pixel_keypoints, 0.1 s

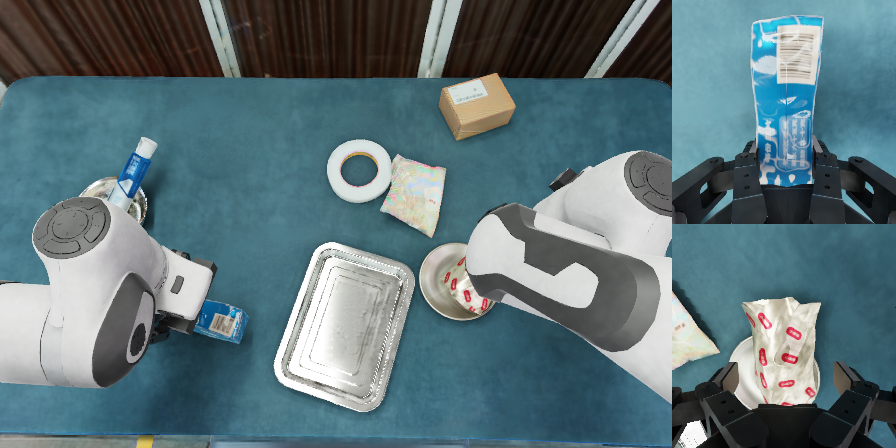R 265 52 765, -9 27 96, 70 70 -13, 85. L -239 129 759, 1 39 92, -27 89 -37, 38. Camera 831, -1 -37 -93

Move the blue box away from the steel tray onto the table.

R708520502644513501695584502 L281602498312639509317621490
